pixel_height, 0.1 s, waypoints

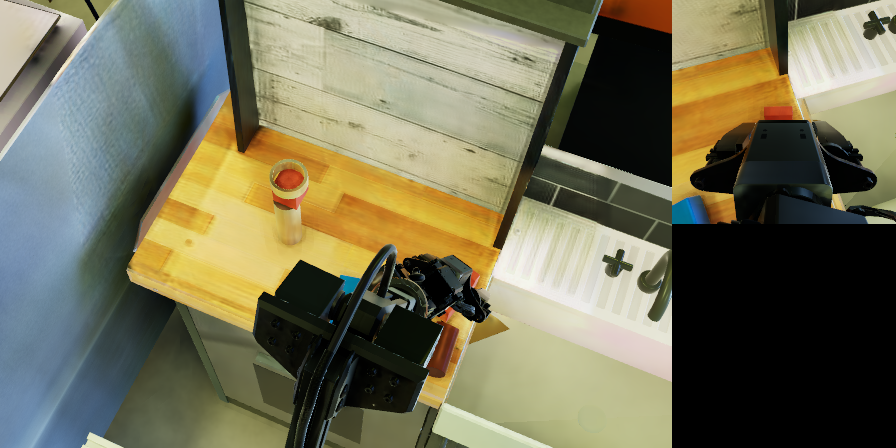R 131 853 365, 41 78 48, 76 0 -65, 47. Camera 912, 0 89 46, 100 0 0

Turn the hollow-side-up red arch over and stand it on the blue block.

R453280060502496500499
